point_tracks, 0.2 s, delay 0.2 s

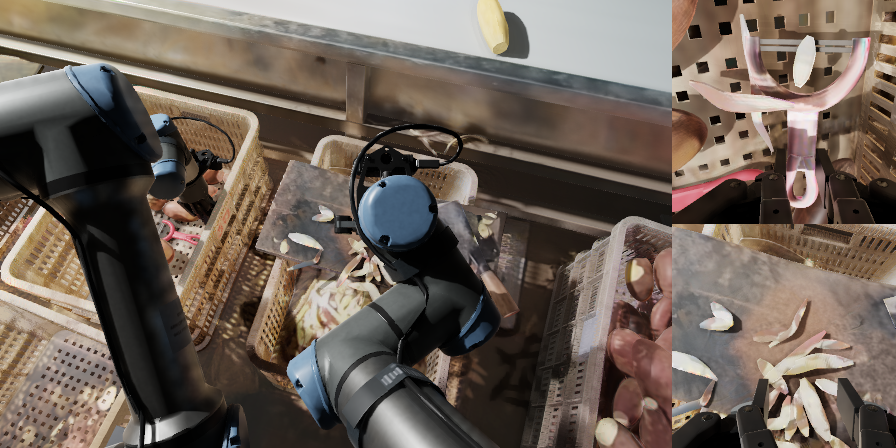R 69 7 729, 2 6 100, 100 2 -2, 48. L -323 0 1127, 18 66 73, 91 18 -38, 22. Camera 1053, -1 -47 -88
0: (382.7, 223.9, 0.609)
1: (356.6, 227.6, 0.730)
2: (396.9, 228.2, 0.728)
10: (193.3, 191.3, 1.039)
11: (219.3, 225.3, 1.119)
12: (206.5, 222.5, 1.135)

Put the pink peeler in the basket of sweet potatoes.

0: (382.6, 224.0, 0.609)
1: (356.5, 227.6, 0.730)
2: (396.9, 228.3, 0.728)
10: (194.9, 194.1, 1.050)
11: (222.7, 228.1, 1.127)
12: (205.7, 224.3, 1.149)
